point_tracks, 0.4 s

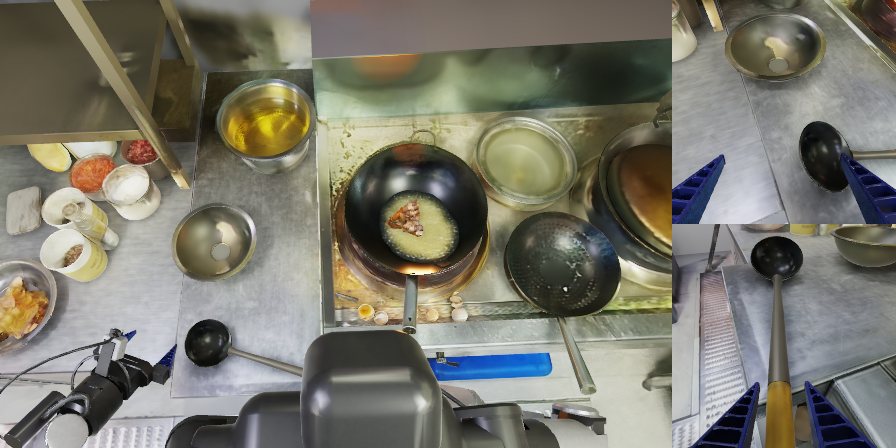R -20 383 1080, -88 -10 47, 30 -88 36, 42. L -416 265 990, 26 -45 85, 95 27 -15, 103. Camera 1186, 0 -42 -91
0: (372.2, 391.8, 1.024)
1: (324.1, 390.8, 1.069)
2: (331.7, 365.7, 1.091)
10: (117.3, 380.4, 0.888)
11: (177.9, 348.8, 0.981)
12: (129.7, 332.1, 1.000)

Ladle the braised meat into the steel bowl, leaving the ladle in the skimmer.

0: (372.0, 391.6, 1.032)
1: (324.4, 391.0, 1.077)
2: (331.6, 366.2, 1.099)
